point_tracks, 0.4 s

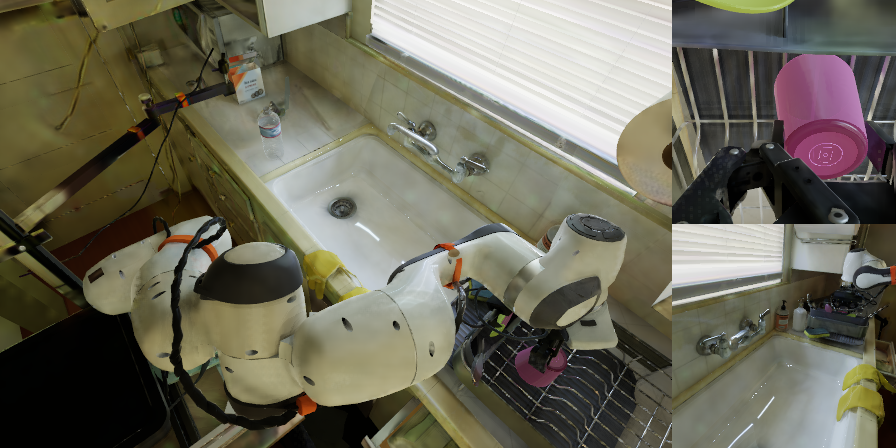R 422 264 690, 18 76 62, 75 -52 41, 61. Camera 1006, 0 -61 -79
0: (560.6, 321.1, 0.615)
1: (537.1, 370.4, 0.673)
2: (557.1, 343.1, 0.706)

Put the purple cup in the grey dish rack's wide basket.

0: (558.6, 323.1, 0.624)
1: (532.9, 376.1, 0.676)
2: (559.8, 341.6, 0.718)
